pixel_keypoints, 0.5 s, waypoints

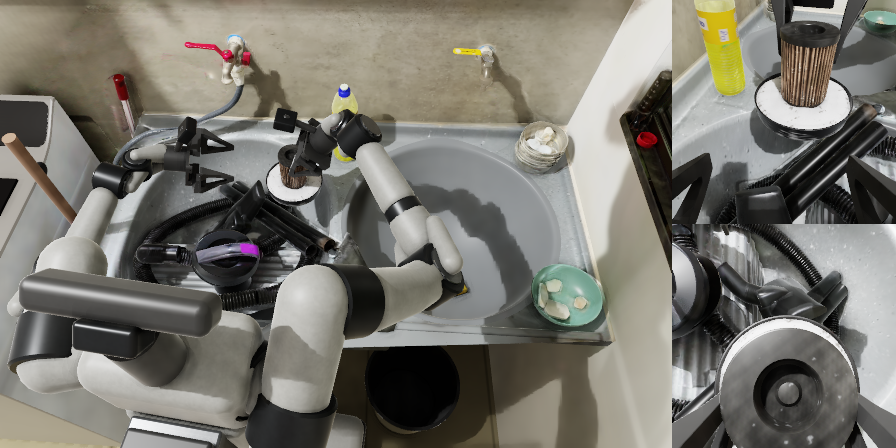R -88 -135 1051, -62 37 69, 12 -83 55, 59. L -239 -137 1069, 96 5 28, 12 82 -55, 89. Base. Camera 963, -2 -55 -84

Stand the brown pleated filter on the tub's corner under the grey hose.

R479363501445422502448391493 L339402501394440497397385497 B500500500
